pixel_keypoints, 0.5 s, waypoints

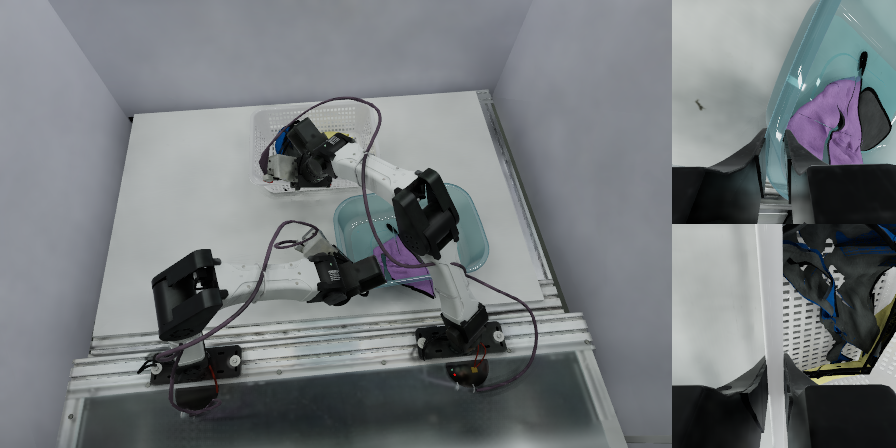R -53 -112 1082, -34 15 93, -8 -99 13, 12. L 33 115 980, 3 -21 98, 70 -70 -17, 15. Camera 993, -2 -47 -89

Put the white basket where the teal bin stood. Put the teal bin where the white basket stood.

R494403462479428467479417465 L513593469515563476509572472
